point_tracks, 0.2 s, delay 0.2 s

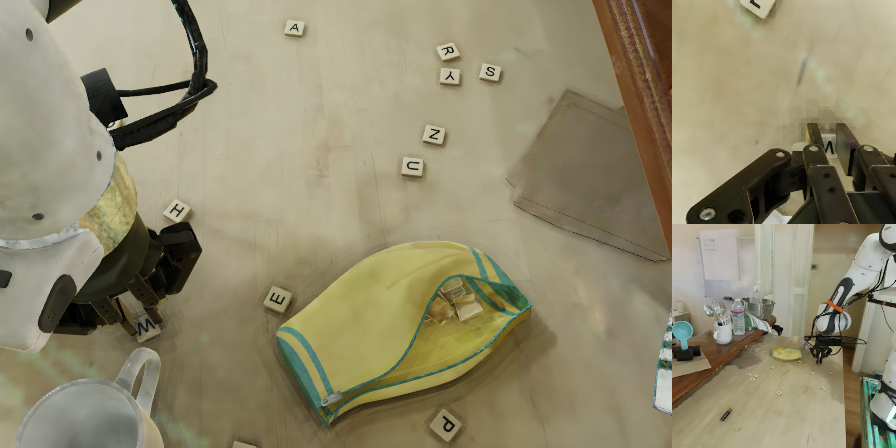R -159 73 577, 2 48 88, 89 -41 20, 17. Camera 564, -2 -47 -88
0: (91.4, 247.7, 0.472)
1: (117.1, 324.7, 0.573)
2: (160.8, 304.5, 0.581)

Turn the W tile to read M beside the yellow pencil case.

0: (105.3, 218.0, 0.463)
1: (137.5, 291.8, 0.568)
2: (163.1, 287.6, 0.570)
